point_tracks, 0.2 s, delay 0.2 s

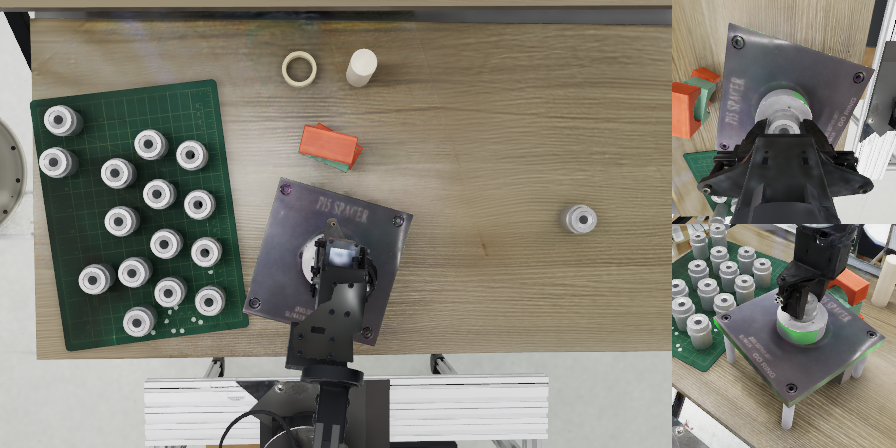R -6 42 738, -5 -4 100, 0 100 4, 30. Camera 866, 5 5 -100
0: (335.8, 278.1, 0.618)
1: (330.4, 240.8, 0.737)
2: (330.3, 288.8, 0.739)

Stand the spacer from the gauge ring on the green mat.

0: (325.5, 274.7, 0.573)
1: (321.7, 248.2, 0.692)
2: (321.7, 268.8, 0.693)
